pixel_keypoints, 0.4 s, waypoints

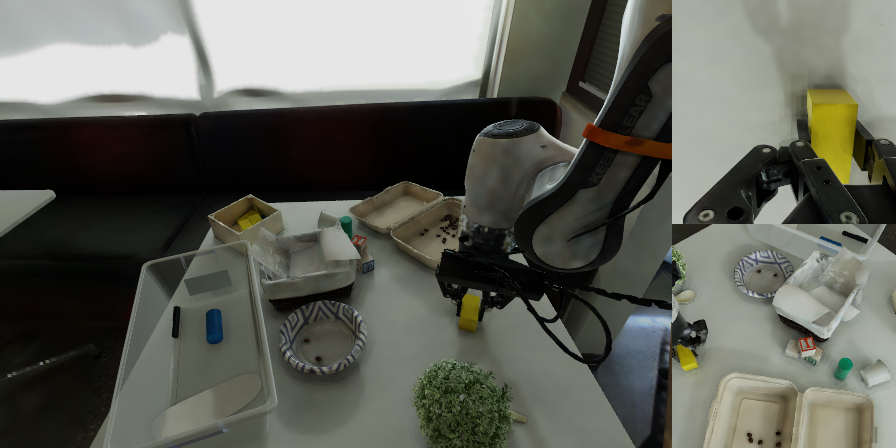R 243 158 658, 7 82 57, -93 -16 33, 30. Camera 544, -7 -82 -57

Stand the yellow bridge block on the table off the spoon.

R642553501638630508626626494
